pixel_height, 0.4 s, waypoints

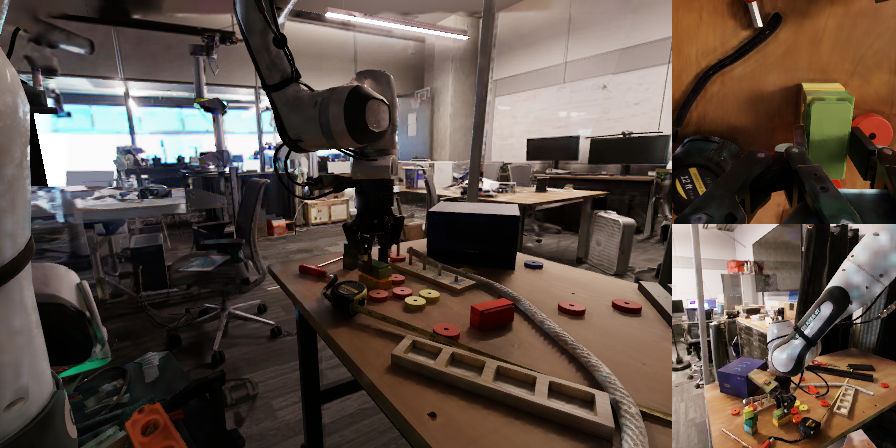R 70 208 621, 0 100 1, 82 0 57, 32. Camera 255, -1 20 98, 100 3 0

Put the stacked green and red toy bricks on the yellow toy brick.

R375266042500500500469
